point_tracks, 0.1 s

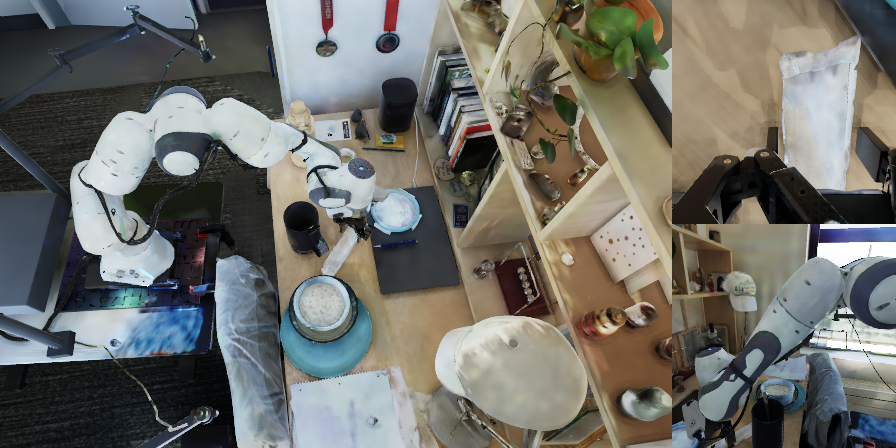R 48 33 1395, -4 51 86, 83 49 -25, 60. Camera 1273, 0 -46 -89
0: (353.9, 214.8, 1.292)
1: (340.6, 228.1, 1.405)
2: (361.6, 240.6, 1.385)

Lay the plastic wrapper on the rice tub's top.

0: (351.6, 215.8, 1.285)
1: (339.9, 227.6, 1.401)
2: (361.3, 239.5, 1.382)
